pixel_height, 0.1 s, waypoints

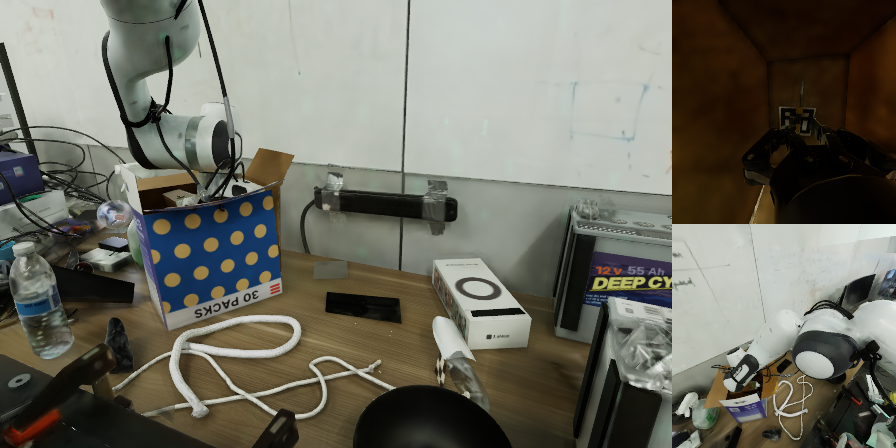R -261 401 757, -10 97 -21, -53 13 84, 30. Camera 448, -1 36 93, 100 3 0

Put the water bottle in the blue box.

R217269065500499500499
